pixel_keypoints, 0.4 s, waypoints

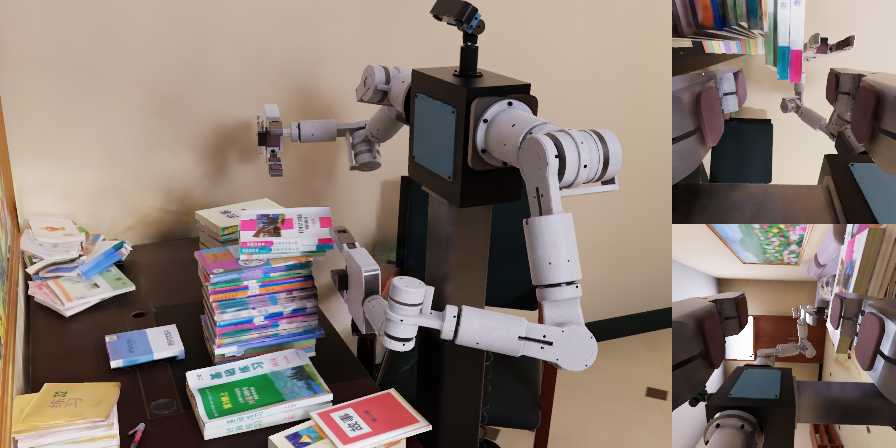R -162 -196 2162, 14 35 -93, 1 94 35, 101. L 3 70 1918, -26 -33 91, 0 -94 -34, 101. Camera 1018, 0 -94 -34

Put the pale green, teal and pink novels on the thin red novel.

R438377500440361500442425500 L500548546487491545487553542
